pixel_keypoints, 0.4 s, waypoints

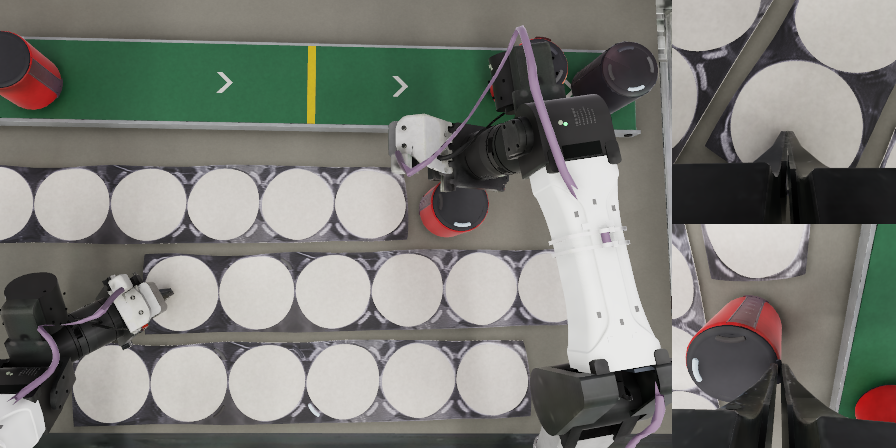R 161 -70 774, -43 8 90, 2 -100 9, 5. L -248 102 844, 70 -36 61, 51 86 -7, 0. Camera 878, 3 -10 -99

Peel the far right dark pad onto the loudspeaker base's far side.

R688404484623439486623417485 L253664506333615508327597509
